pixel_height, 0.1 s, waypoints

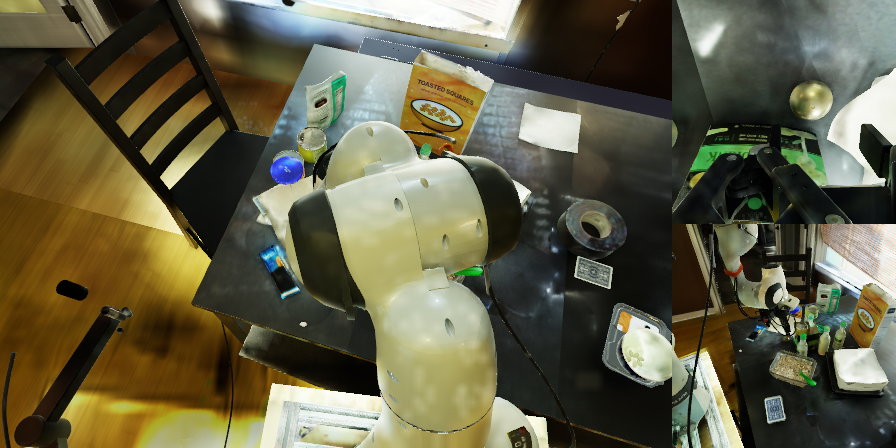R 10 963 495, 5 99 16, -92 -2 39, 60. Camera 1035, 0 89 46, 100 0 0

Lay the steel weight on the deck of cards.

R341225069499500498499
